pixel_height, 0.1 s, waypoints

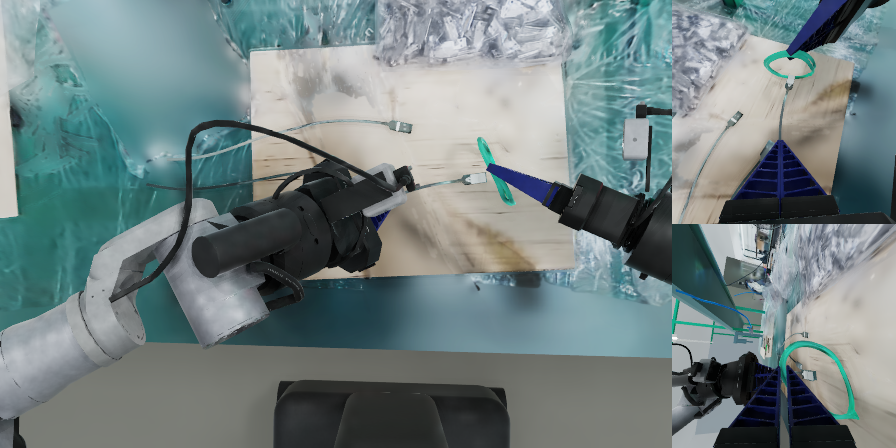R 121 773 85, -86 17 47, 25 96 11, 9. L 1 799 53, 62 74 28, 42 0 -91, 2. Camera 856, -8 100 3, 100 8 0

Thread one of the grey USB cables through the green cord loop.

R497169083501499499491 L419194058500500500498
